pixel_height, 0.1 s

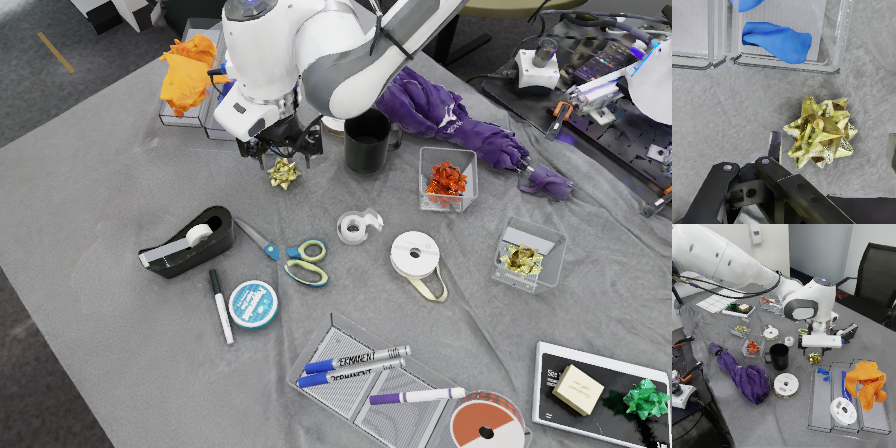R -89 730 500, 3 100 0, 100 -3 2, 78. Camera 777, 0 89 46, 100 0 0

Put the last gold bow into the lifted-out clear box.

R282169031500500503499
